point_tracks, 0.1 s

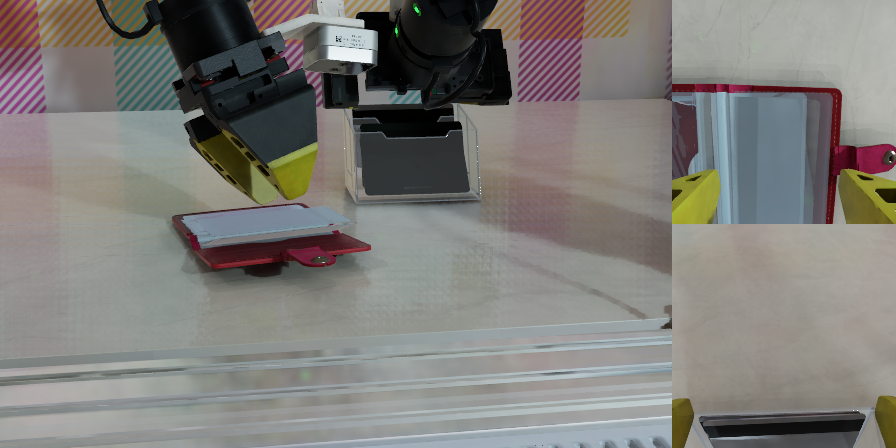R 59 -111 761, -10 22 97, 99 -4 11, 92. L -40 -26 593, 39 91 12, 35 -2 -94, 60. Camera 197, 0 -95 -30
0: (434.2, 33.2, 0.645)
1: (339.4, 94.5, 0.755)
2: (470.0, 91.6, 0.768)
10: (202.0, 12.9, 0.578)
11: (294.4, 180.5, 0.555)
12: (259.9, 187.8, 0.630)

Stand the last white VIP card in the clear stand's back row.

0: (433.7, -40.5, 0.650)
1: (337.5, 46.4, 0.755)
2: (467.9, 43.2, 0.770)
10: (202.0, 12.7, 0.577)
11: (294.5, 180.3, 0.555)
12: (259.9, 187.7, 0.630)
